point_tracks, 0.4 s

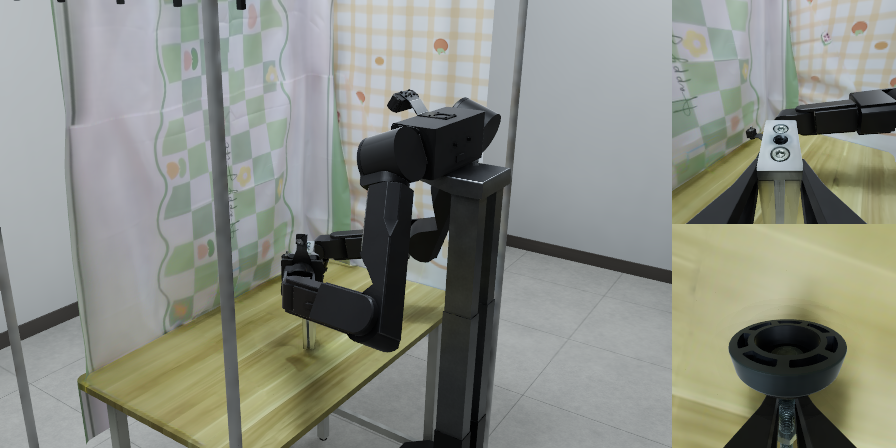R -94 217 2145, -29 87 40, 29 -32 90, 11. L -76 81 1772, 7 -42 91, 100 4 -6, 30. Camera 979, 0 -94 -34
0: (316.3, 261.1, 2.097)
1: (304.0, 296.1, 2.131)
2: (307.3, 292.1, 2.159)
10: (300.5, 278.6, 1.663)
11: (315.9, 256.1, 1.770)
12: (296.4, 255.3, 1.773)

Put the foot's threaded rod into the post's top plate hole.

0: (326.0, 234.4, 2.041)
1: (303.1, 264.5, 2.079)
2: (304.9, 262.0, 2.098)
10: (297.7, 285.7, 1.661)
11: (306.2, 265.3, 1.772)
12: (298.4, 265.1, 1.773)
